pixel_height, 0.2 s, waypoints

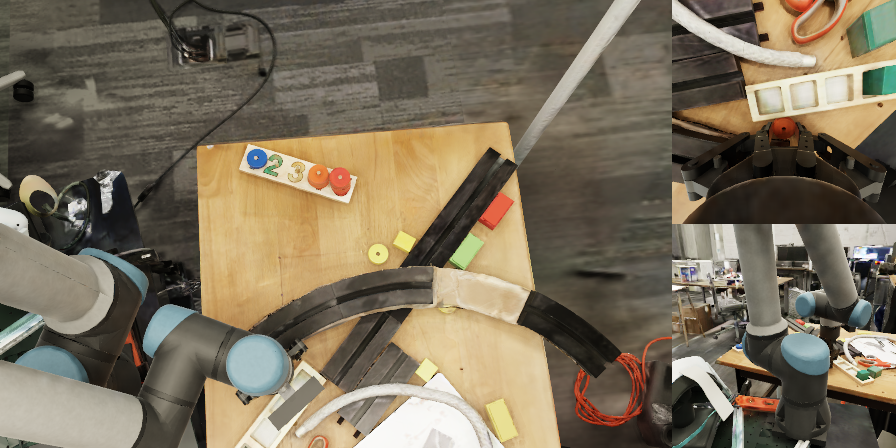R -97 1162 41, 0 100 0, -74 0 -67, 36. Camera 1181, 0 97 25, 100 0 0

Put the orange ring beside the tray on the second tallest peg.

R274375022500499501464
